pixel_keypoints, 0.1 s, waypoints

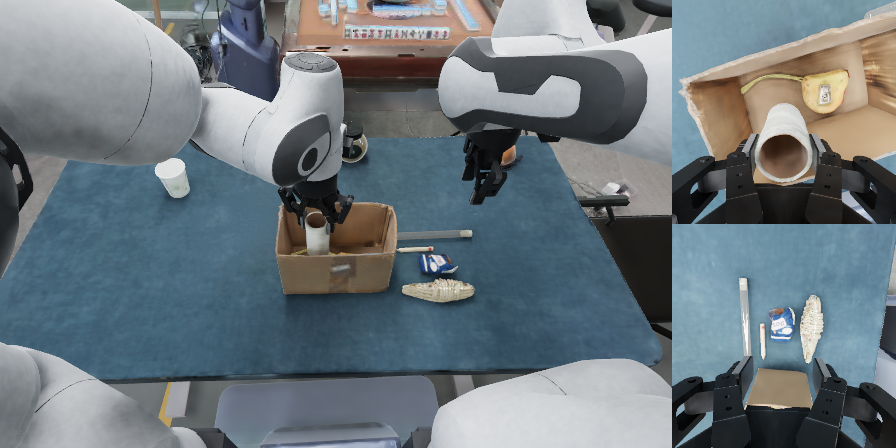R 242 -69 694, 1 63 78, 3 78 -63, 51. L -37 -2 757, -2 63 78, 96 22 -16, 43. Camera 779, 2 -62 -78

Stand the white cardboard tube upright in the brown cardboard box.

R657360500631421500641464500 L480454544498521539466510540
